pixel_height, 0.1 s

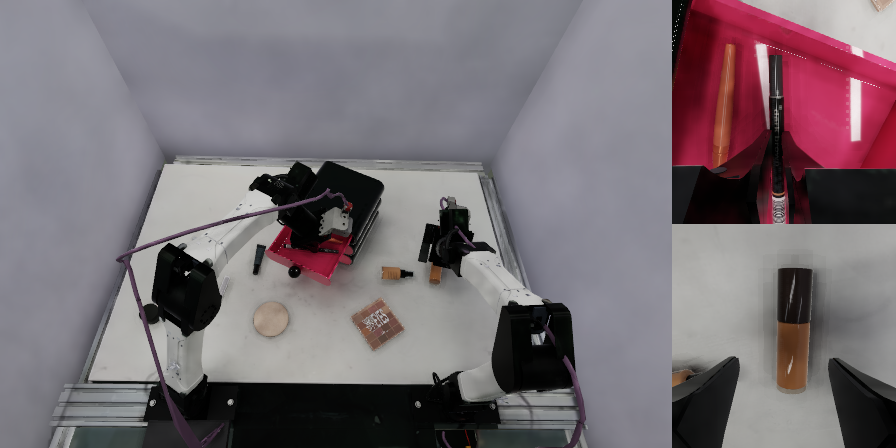R 307 856 457, 16 81 57, 97 -2 -24, 65. L -27 786 444, 56 82 -7, -10 -1 -100, 10. Camera 938, 2 84 55, 100 -3 0

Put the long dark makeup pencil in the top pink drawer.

R439262069497503503501 L317246155499502496513
